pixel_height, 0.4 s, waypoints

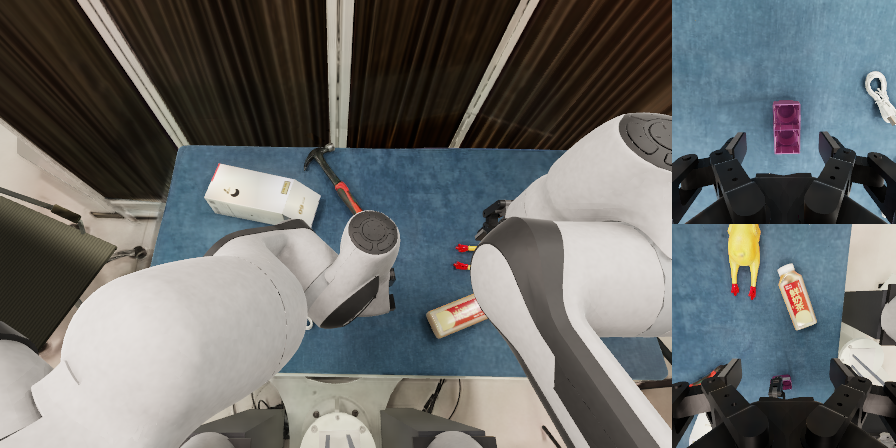R 248 548 172, -2 100 1, -1 1 -100, 85. L 59 779 189, 0 100 0, -99 1 -11, 70. Camera 856, 1 92 40, 100 -1 0

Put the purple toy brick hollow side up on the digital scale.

L354294027499499500490
